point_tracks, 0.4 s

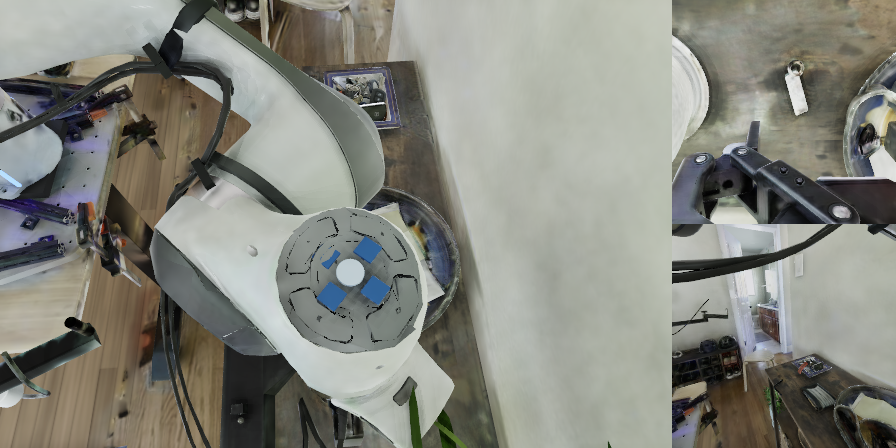R 6 177 510, 0 45 89, -7 -89 45, 88. Camera 700, 0 -45 -89
0: (342.3, 355.7, 0.403)
1: (344.3, 423.8, 0.486)
2: (337.8, 327.8, 0.534)

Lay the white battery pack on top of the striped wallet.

0: (349.2, 368.2, 0.449)
1: (351.6, 405.3, 0.544)
2: (341.0, 360.4, 0.568)
